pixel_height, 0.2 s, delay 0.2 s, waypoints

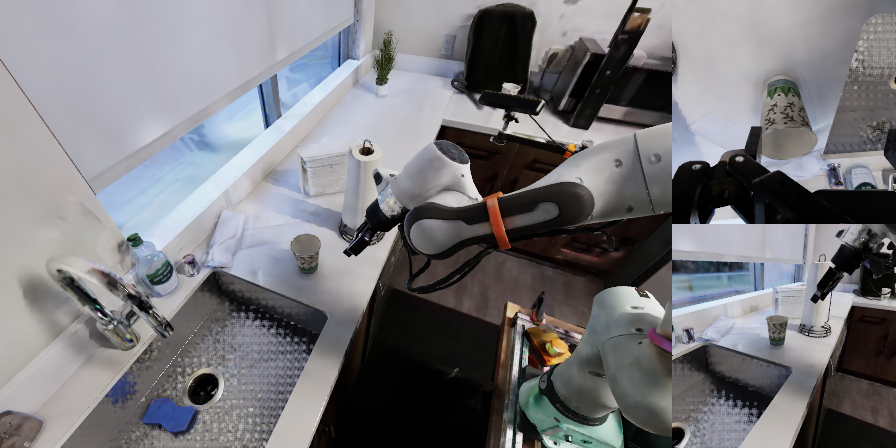R 43 604 531, -47 87 13, -41 -8 -91, 87. Camera 805, 0 71 70, 100 0 0

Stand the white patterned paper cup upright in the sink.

R323245146514502508500
